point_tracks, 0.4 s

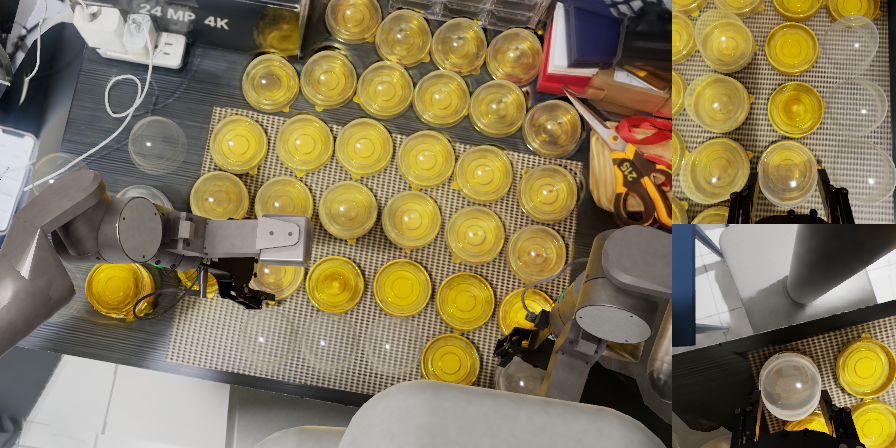R 221 163 1076, -10 43 90, -92 -39 8, 59. L -80 49 1100, 50 20 84, -6 98 -20, 60. Camera 1116, 0 -20 -98
0: (568.3, 335.2, 0.969)
1: (567.0, 384.5, 1.073)
2: (500.9, 355.6, 1.080)
10: (201.3, 247.6, 0.998)
11: (263.4, 301.8, 1.091)
12: (268.7, 232.4, 1.108)

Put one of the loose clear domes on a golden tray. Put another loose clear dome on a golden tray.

0: (567.3, 335.6, 0.969)
1: (568.5, 385.9, 1.073)
2: (497.5, 355.0, 1.080)
10: (201.2, 247.7, 0.999)
11: (262.9, 306.4, 1.091)
12: (269.0, 228.5, 1.109)
